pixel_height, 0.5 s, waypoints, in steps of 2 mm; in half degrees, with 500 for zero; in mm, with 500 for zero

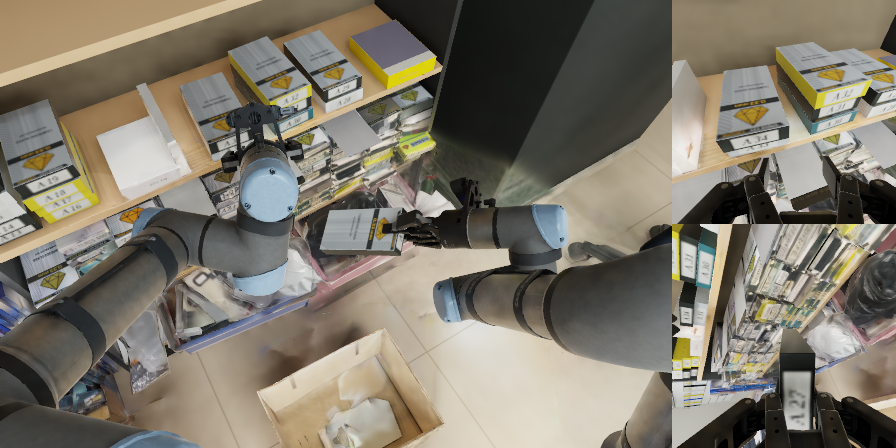R 116 813 499, -82 50 27, 53 85 5, 28. L -141 667 594, -18 60 78, 97 0 23, 60. Camera 1538, 0 84 54, 100 0 0

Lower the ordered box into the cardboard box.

R350301304494471480472 L248156435504505502501
